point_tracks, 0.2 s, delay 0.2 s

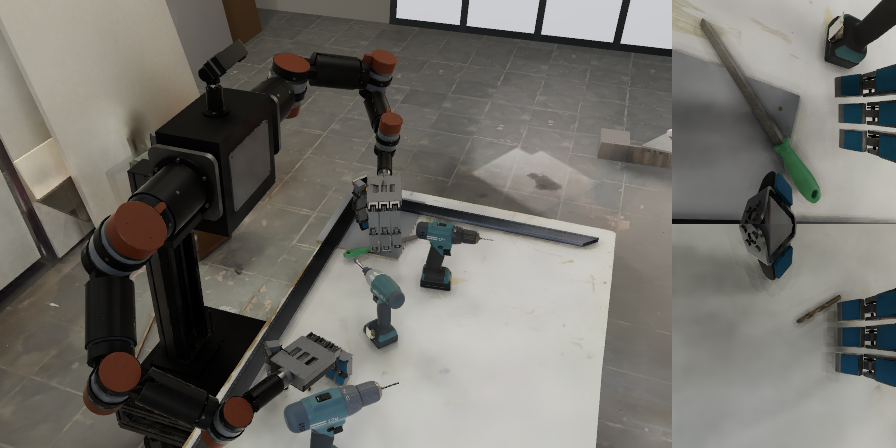R -85 377 1696, -6 80 60, -95 14 -28, 74, tips -100 -54 143, -121 -143 145, -95 -161 142, -66 -175 139. L 110 26 2111, 7 79 61, 45 52 -72, 75, tips -103 54 141, -119 147 144, -90 161 142, -58 169 137. Camera 1294, 0 -83 -56
0: (302.6, 345.4, 1.624)
1: (319.4, 376.0, 1.709)
2: (282.1, 383.8, 1.683)
3: (-0.100, -0.054, 0.143)
4: (-0.121, -0.143, 0.145)
5: (-0.095, -0.161, 0.142)
6: (-0.066, -0.175, 0.139)
10: (371.0, 200.5, 2.038)
11: (380.4, 241.2, 2.077)
12: (364.9, 224.5, 2.145)
13: (-0.103, 0.054, 0.141)
14: (-0.119, 0.147, 0.144)
15: (-0.090, 0.161, 0.142)
16: (-0.058, 0.169, 0.137)

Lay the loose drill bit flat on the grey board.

0: (302.3, 345.8, 1.611)
1: (319.4, 375.0, 1.700)
2: (281.5, 385.7, 1.667)
3: (-0.100, -0.054, 0.142)
10: (371.0, 200.6, 2.038)
11: (380.6, 241.5, 2.076)
12: (364.8, 224.4, 2.146)
13: (-0.102, 0.055, 0.141)
14: (-0.119, 0.146, 0.144)
16: (-0.058, 0.168, 0.137)
